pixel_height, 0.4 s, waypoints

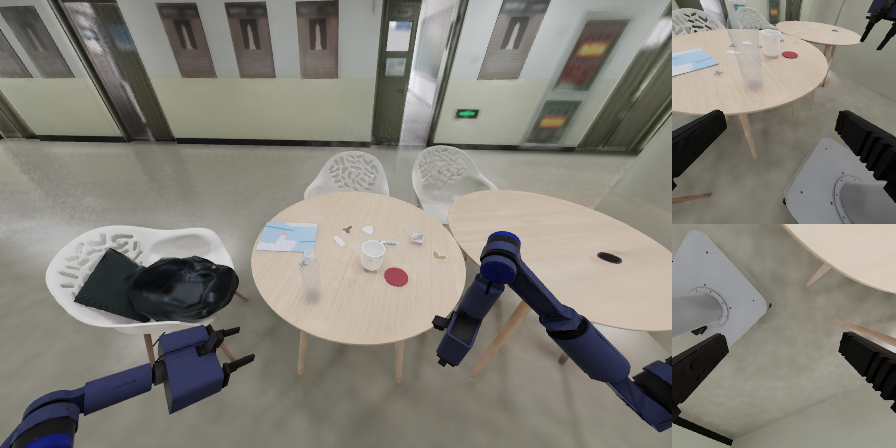R 280 588 263, 0 100 -1, 65 0 76, 82. L -226 556 254, 70 46 55, 65 -8 -76, 82. Base. Camera 725, 0 61 79, 100 0 0

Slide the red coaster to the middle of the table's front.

R449347137500500500500 L241345169500500500500 B519496505
